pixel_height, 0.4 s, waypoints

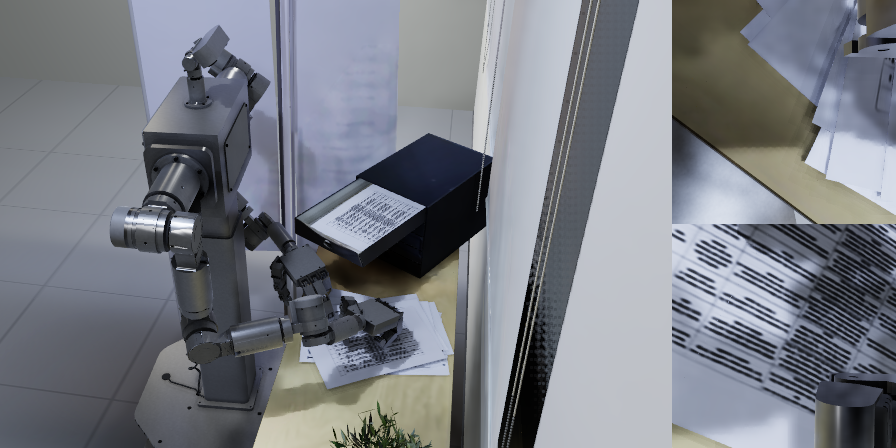R 81 1329 1409, -23 97 10, -94 -20 -26, 95, tips -59 -42 149, -89 -150 147, -65 -170 144, -6 -90 64. L -88 1348 1564, -11 99 -4, 83 7 -55, 95, tips -60 62 142, -80 167 130, -60 197 128, -11 105 32. Camera 1374, 0 56 83, 100 0 0

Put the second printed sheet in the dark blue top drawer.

R358340045498500501502t500500500i500501500m499498500r500500500 L305305026500500500501t500500500m500500500r500500500
